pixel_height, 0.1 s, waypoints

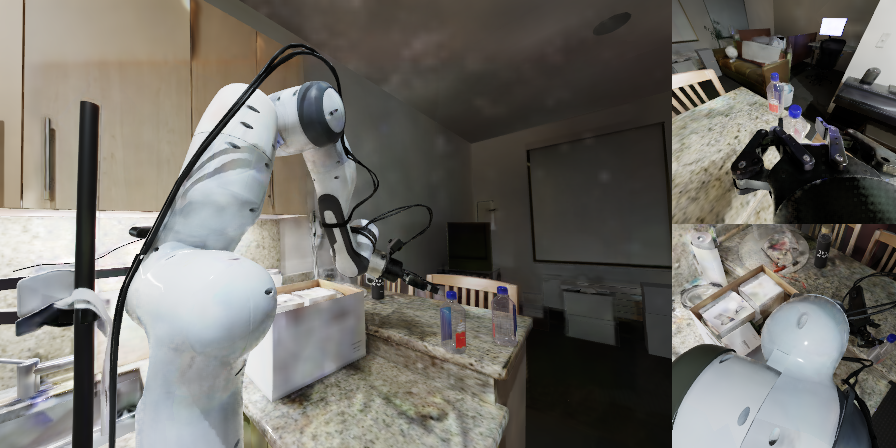R 299 192 765, 90 42 -11, -12 0 -99, 61. Camera 502, 0 -3 100, 100 4 0

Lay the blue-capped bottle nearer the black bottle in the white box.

R446292296501500500499
